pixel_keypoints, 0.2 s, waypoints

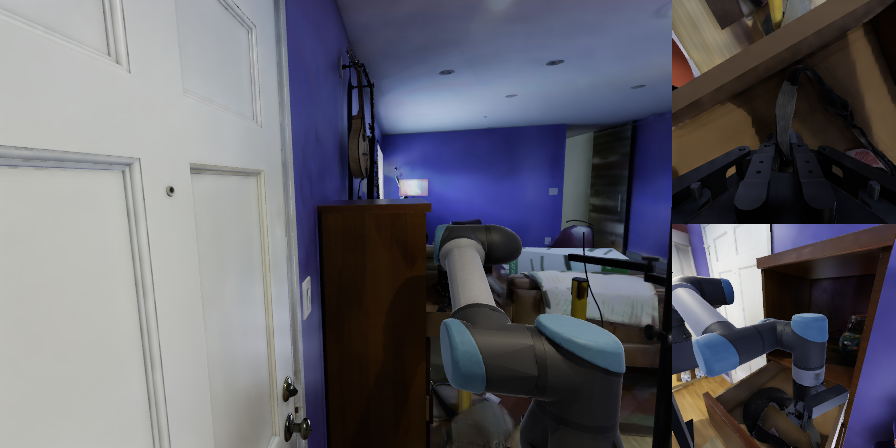R 494 349 1456, 6 99 16, 79 5 -61, 8. Camera 478, -3 -99 -12

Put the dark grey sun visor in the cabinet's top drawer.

R610578500604615506616618494
